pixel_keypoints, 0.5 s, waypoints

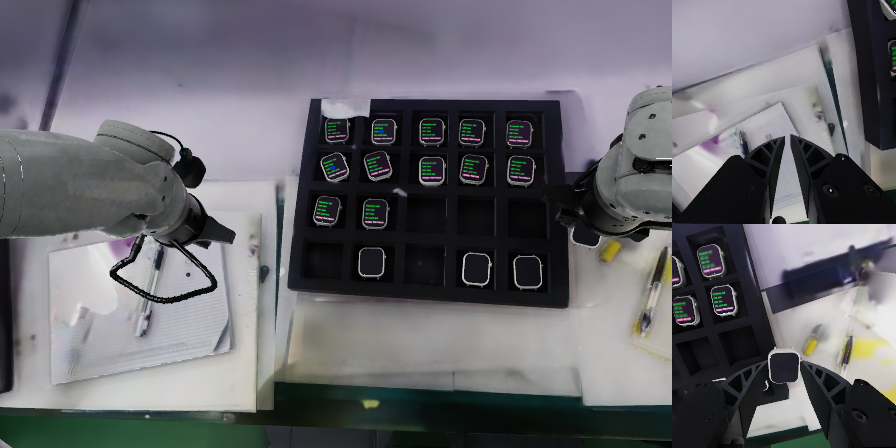R 324 9 753, 14 26 96, 95 25 -21, 37. L -192 19 834, 8 24 97, 95 28 -15, 17. Camera 846, -14 -26 -96

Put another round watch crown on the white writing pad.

R780471500731503499770518501 L525480468539530469521496475
